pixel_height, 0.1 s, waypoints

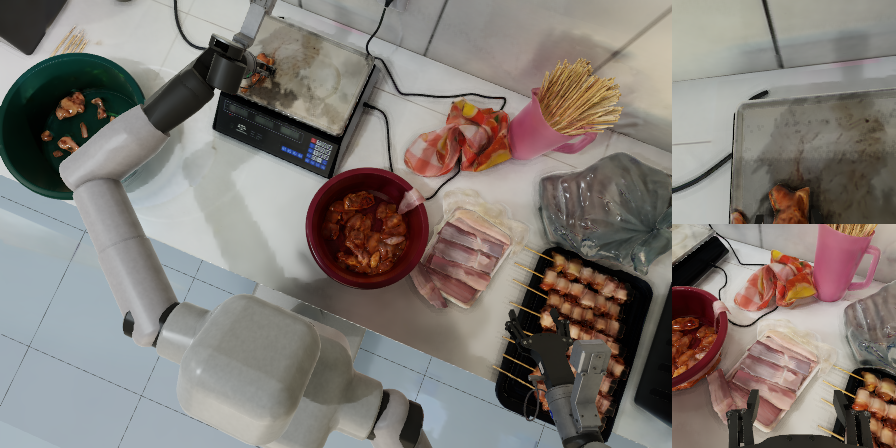R 374 804 -77, -2 61 80, 100 1 2, 70. L -180 948 500, 7 89 45, 90 13 -41, 46. Camera 1078, 0 99 12, 100 0 0

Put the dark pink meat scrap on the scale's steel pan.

L259064131500500499502
